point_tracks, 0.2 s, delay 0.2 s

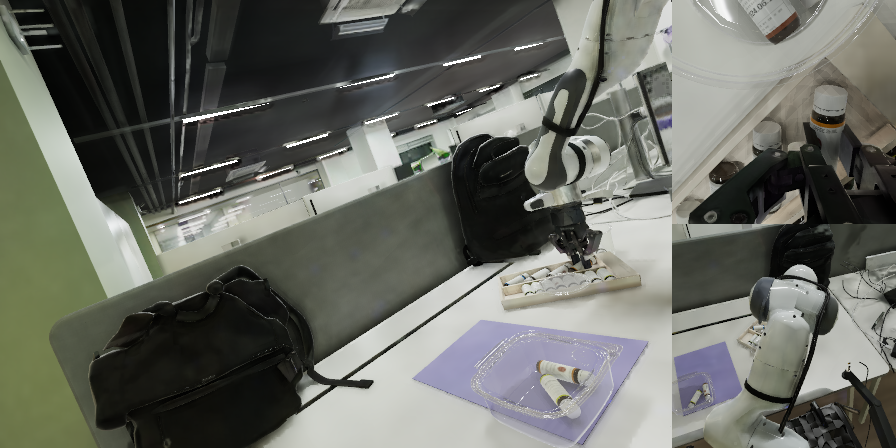R 646 105 869, 30 95 2, 27 -7 -96, 22. Camera 411, -37 -93 -6
0: (568.5, 220.3, 0.867)
1: (574.2, 263.5, 0.889)
2: (589.9, 264.2, 0.849)

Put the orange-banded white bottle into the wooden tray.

0: (569.1, 222.3, 0.873)
1: (577.9, 265.3, 0.886)
2: (585.4, 265.8, 0.867)
